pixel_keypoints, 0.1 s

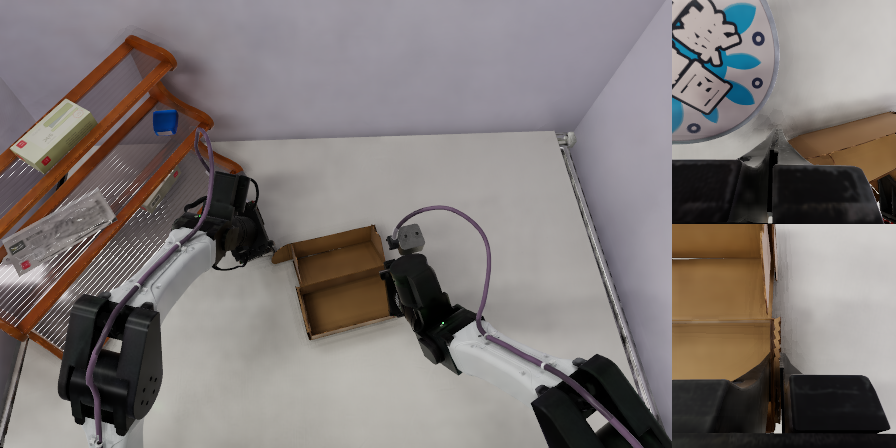R 111 116 937, -20 -35 92, 97 -22 13, 8. L -131 49 981, 26 1 97, 89 -39 -23, 0. Camera 918, 1 -46 -89

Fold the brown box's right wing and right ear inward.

R580640500552593500564590500 L407543495437536495429542495
